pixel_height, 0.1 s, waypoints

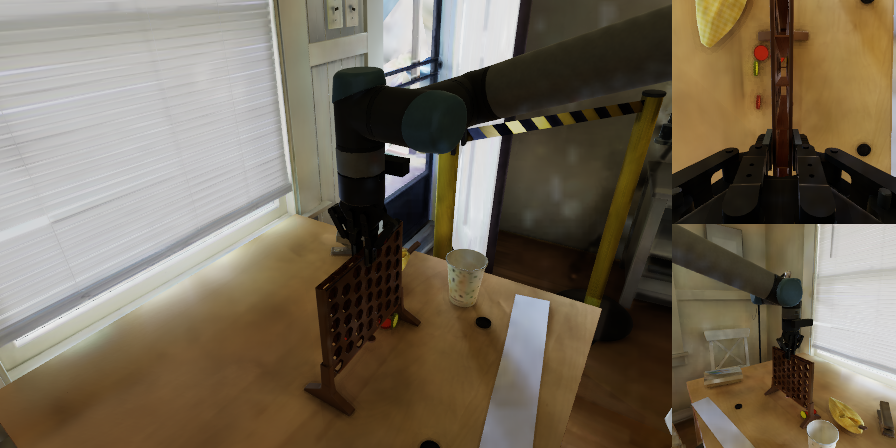R 26 393 620, 0 100 0, 81 0 -59, 15. Camera 633, -3 47 88, 100 6 0

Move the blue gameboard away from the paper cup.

R364246255500500500485
